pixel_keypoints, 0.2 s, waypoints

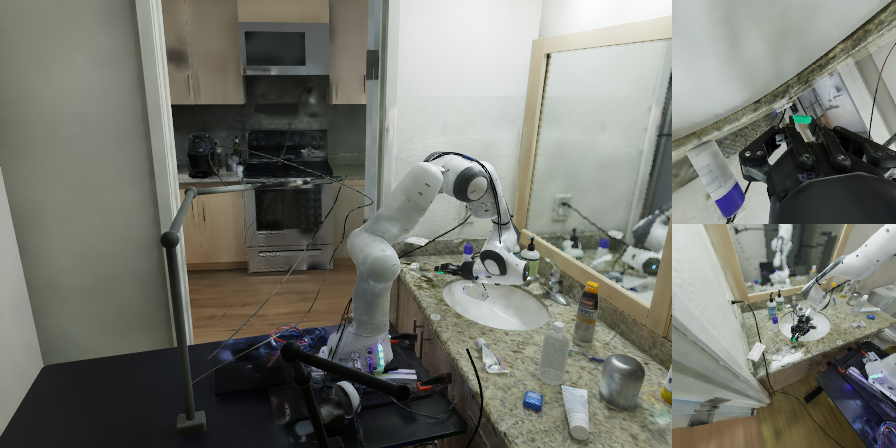R 408 181 1750, -68 5 73, -71 -30 -64, 30. Camera 744, 0 -95 -30

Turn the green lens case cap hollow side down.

R627563497601565491599559504
